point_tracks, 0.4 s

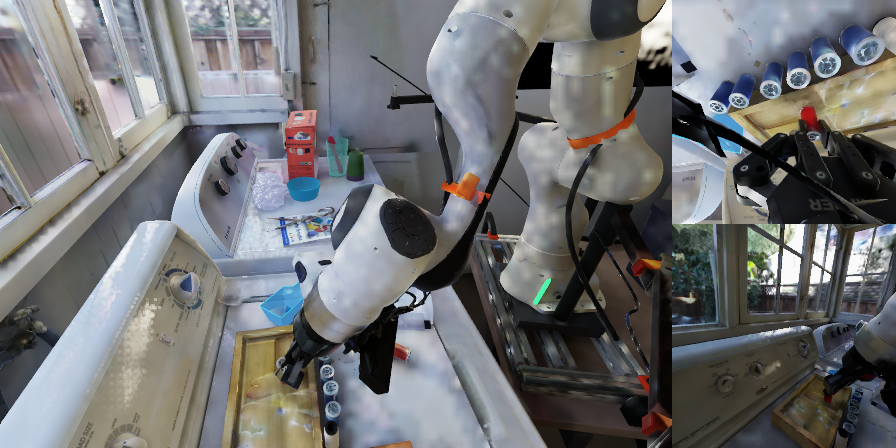R -80 231 537, -45 68 59, -26 53 -81, 22. Camera 558, 0 -84 -54
0: (317.6, 330.3, 0.467)
1: (291.9, 355.2, 0.554)
2: (281.9, 378.1, 0.520)

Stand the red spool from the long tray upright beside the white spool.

0: (321.0, 319.6, 0.453)
1: (291.5, 352.4, 0.532)
2: (286.8, 363.3, 0.516)
